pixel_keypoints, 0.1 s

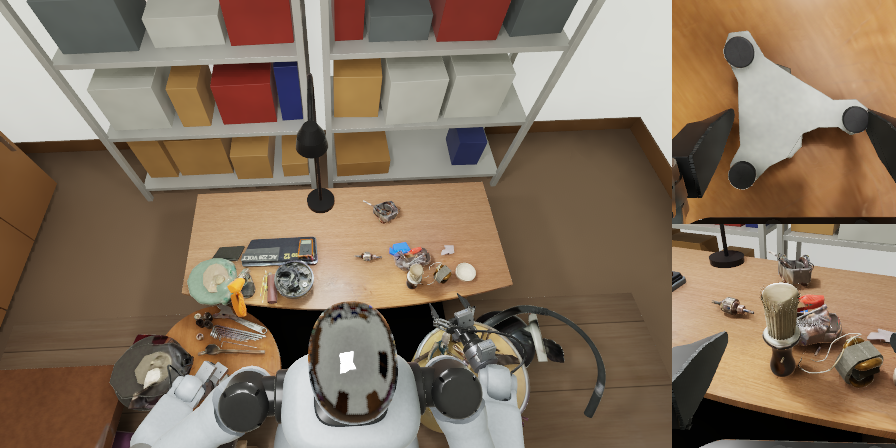R 351 245 1253, -30 -65 70, 94 -30 13, 98. L -418 595 1431, 13 30 95, 86 44 -26, 83. Camera 1556, -1 -50 -86

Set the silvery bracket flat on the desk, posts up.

R625655499588619498621602502 L375742496395743500382730493
